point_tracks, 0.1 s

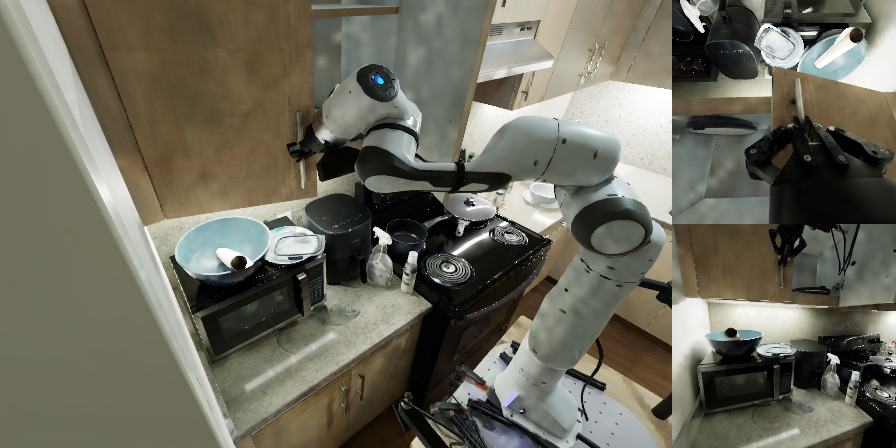R -87 -171 816, -45 15 88, -82 31 -48, 13. Camera 1061, 0 -81 -58
0: (321.3, 137.6, 0.711)
1: (307.3, 154.6, 0.824)
2: (295.7, 157.4, 0.808)

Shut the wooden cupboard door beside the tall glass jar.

0: (315.5, 128.3, 0.756)
1: (301.2, 147.9, 0.866)
2: (294.7, 149.7, 0.856)
